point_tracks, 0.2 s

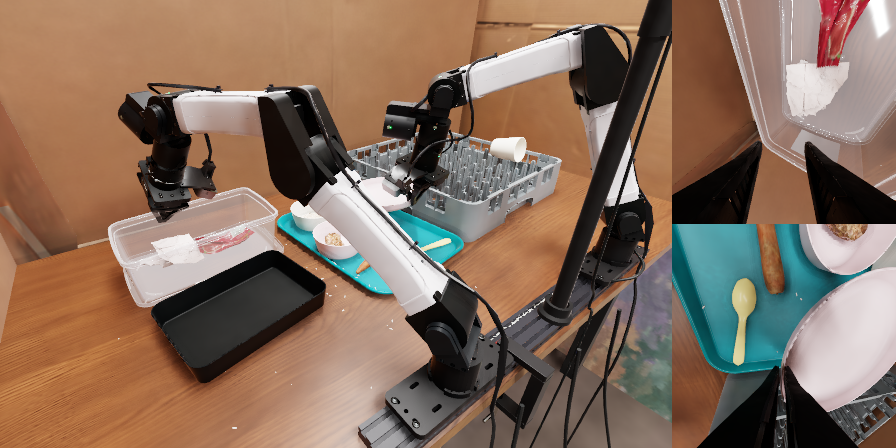R 177 -56 809, -10 75 65, -68 -53 51, 4. L -358 -31 712, -46 60 66, 49 79 -37, 45. Camera 475, -1 -87 -50
0: (426.5, 153.7, 0.731)
1: (416.8, 202.1, 0.803)
2: (408.8, 197.1, 0.815)
10: (167.6, 167.3, 0.632)
11: (164.4, 221.5, 0.700)
12: (154.5, 196.7, 0.724)

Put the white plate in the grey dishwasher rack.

0: (428.7, 137.4, 0.712)
1: (413.6, 187.3, 0.786)
2: (406.8, 182.5, 0.796)
10: (166.4, 155.9, 0.618)
11: (161.7, 211.4, 0.687)
12: (151.7, 185.3, 0.709)
